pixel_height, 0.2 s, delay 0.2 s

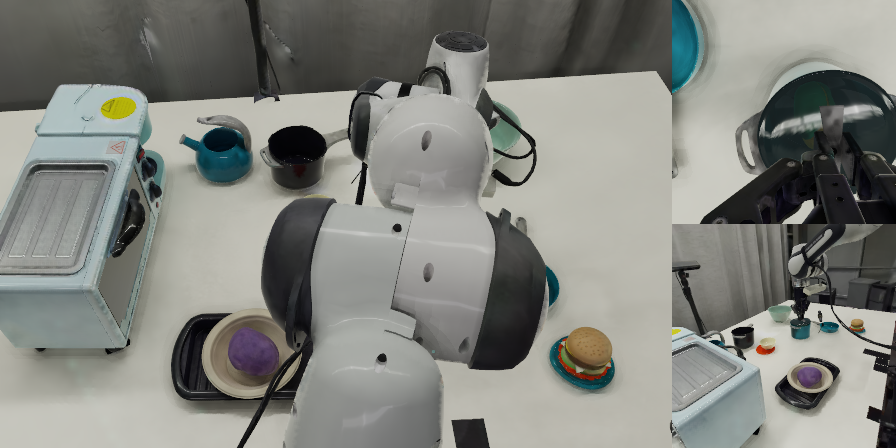R 160 828 707, 0 100 0, -99 0 13, 13. Camera 938, -1 77 63, 100 1 0

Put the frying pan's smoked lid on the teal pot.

R433212107500500500521
